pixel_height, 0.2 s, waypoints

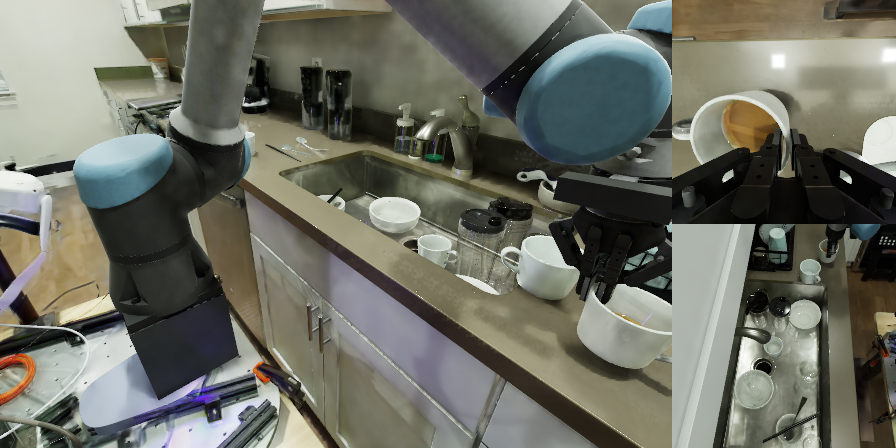R 327 274 314, 6 100 -8, -62 10 78, 8. Camera 362, 0 50 87, 100 0 0

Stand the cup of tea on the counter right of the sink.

R588299070500500500493
